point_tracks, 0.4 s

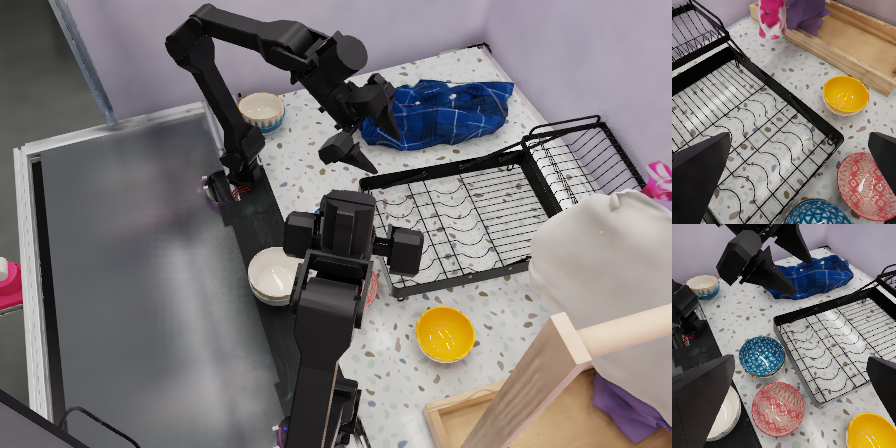R 35 2 837, 17 -37 91, 98 16 -12, 83. L 85 -128 1007, 67 68 30, -51 71 -48, 86. Camera 1065, 0 -56 -83
0: (347.2, 260.1, 0.728)
1: (325.3, 219.9, 0.843)
2: (394.2, 231.0, 0.831)
10: (339.0, 101.3, 0.971)
11: (369.5, 171.9, 0.982)
12: (397.8, 132.9, 1.033)

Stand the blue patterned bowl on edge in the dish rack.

0: (323.8, 360.3, 0.670)
1: (309.4, 297.9, 0.784)
2: (382.5, 315.5, 0.768)
10: (338.1, 100.1, 0.971)
11: (368.3, 170.8, 0.981)
12: (397.2, 132.0, 1.031)
